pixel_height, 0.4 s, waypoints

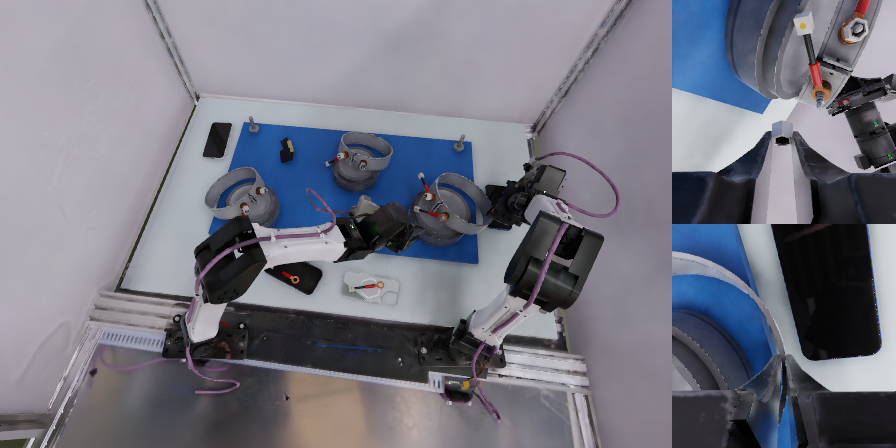R 418 880 498, -2 81 59, 88 30 -38, 5. L 188 814 409, 57 61 54, 37 -78 50, 15. Camera 937, -1 88 47, 100 1 0

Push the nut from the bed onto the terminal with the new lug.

R493213057500500500495 L431226136506485471485
